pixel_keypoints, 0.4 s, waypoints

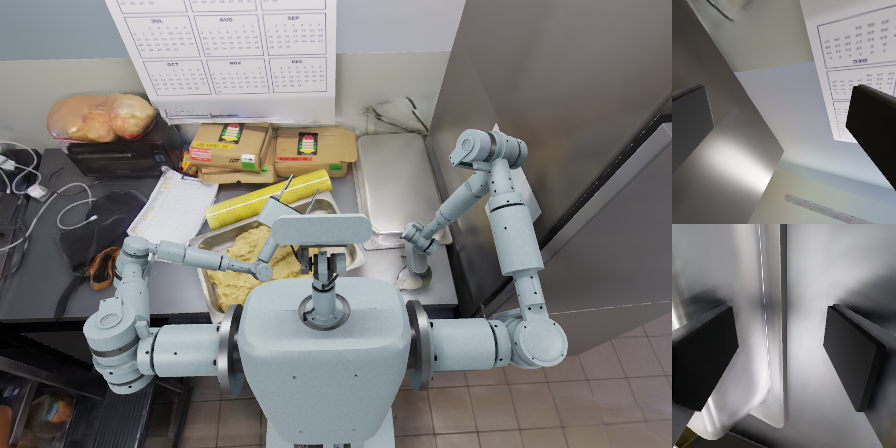R 245 82 1406, -6 6 100, 7 100 -5, 57. L -104 -125 1294, 46 -87 19, -87 -48 -12, 88. Camera 1271, 1 -53 -85

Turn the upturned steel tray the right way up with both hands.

R577534499568516500570553499 L451491500455432500482454500
